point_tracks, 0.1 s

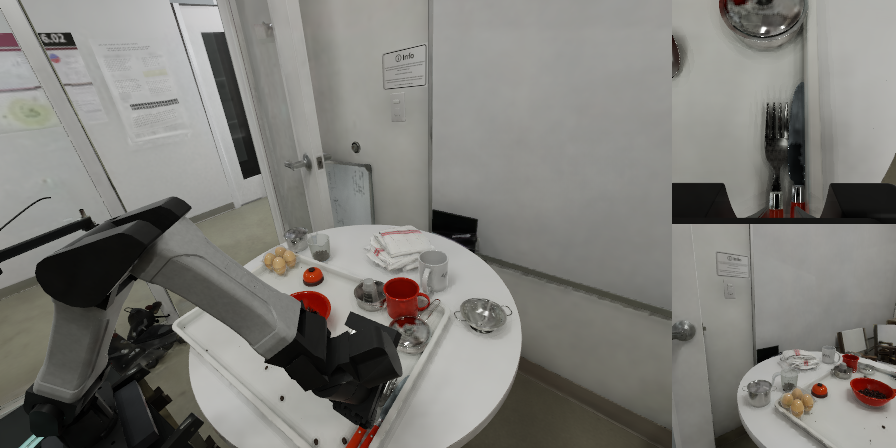R 54 341 509, 45 53 72, 78 15 -61, 21. Camera 575, -15 -89 -44
0: (335.7, 411.3, 0.423)
1: (356.8, 409.2, 0.521)
2: (376.5, 422.2, 0.496)

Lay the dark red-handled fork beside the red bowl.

0: (335.4, 416.9, 0.438)
1: (354.6, 415.5, 0.535)
2: (373.8, 429.0, 0.510)
